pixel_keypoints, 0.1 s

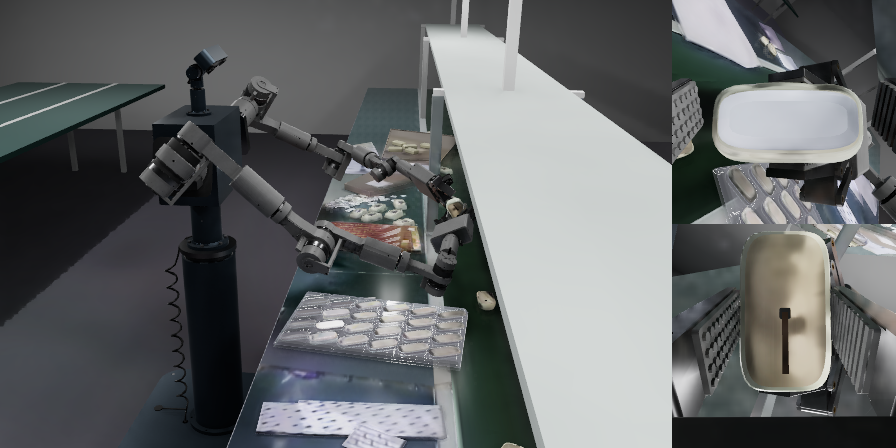R 329 -33 1840, 24 -37 90, -86 35 37, 43. L 337 -55 1863, 46 42 -78, -50 -60 -62, 79. Camera 834, 0 -94 -34

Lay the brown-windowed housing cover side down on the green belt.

R618512498630485500612497498 L597445500614452499630488501
